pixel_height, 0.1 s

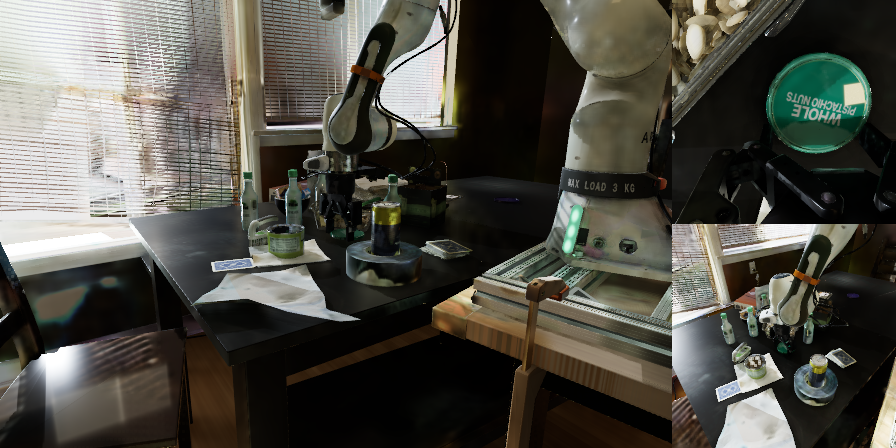R 8 292 1026, -2 100 1, 59 2 -81, 82. Camera 309, 0 24 97, 100 0 0

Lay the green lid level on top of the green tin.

R331222061499520498460
